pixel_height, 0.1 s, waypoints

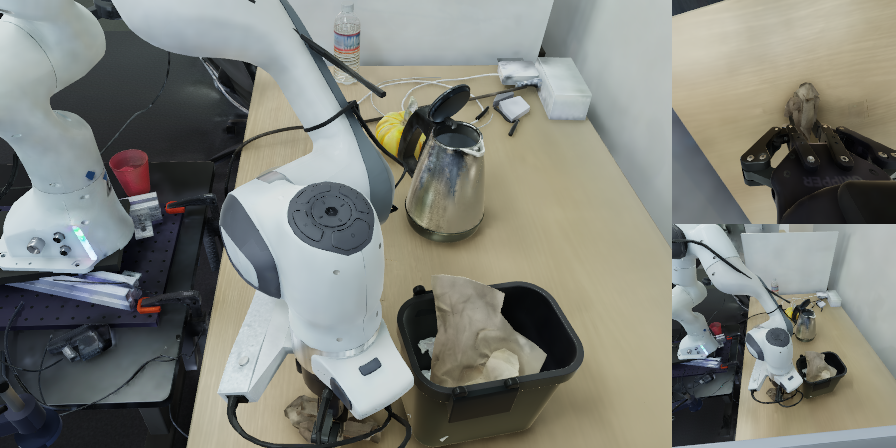R 1 633 312, 0 100 0, 21 0 98, 34. Camera 656, 0 69 72, 100 0 0

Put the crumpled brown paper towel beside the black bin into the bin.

R329382103500500500466
